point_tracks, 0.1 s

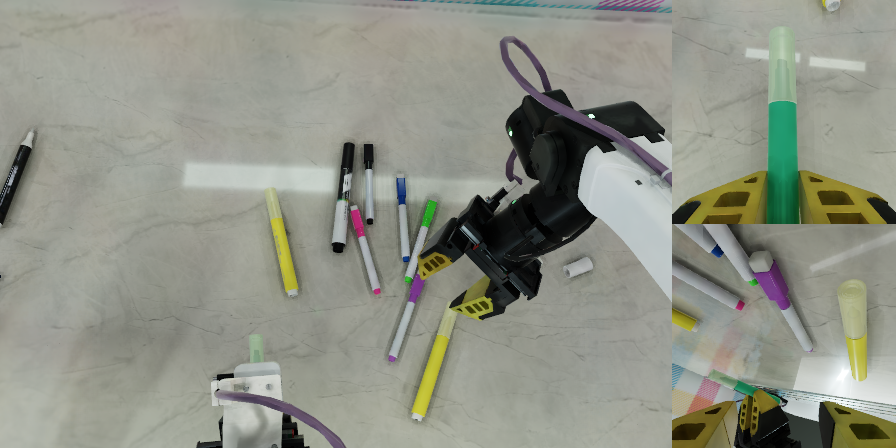R 116 67 693, -59 54 59, 70 71 5, 41. L -80 201 676, -8 -29 95, 100 -7 6, 14. Camera 755, 0 -35 -94
0: (531.9, 225.5, 0.622)
1: (425.0, 266.3, 0.691)
2: (464.4, 306.5, 0.694)
10: (254.0, 497.0, 0.562)
11: (275.5, 415.4, 0.677)
12: (242.5, 418.4, 0.675)

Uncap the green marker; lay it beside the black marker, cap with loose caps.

0: (495.4, 216.0, 0.617)
1: (386.7, 264.3, 0.674)
2: (428.6, 301.8, 0.684)
10: (254.6, 491.5, 0.534)
11: (277.4, 408.0, 0.649)
12: (257.6, 405.0, 0.647)
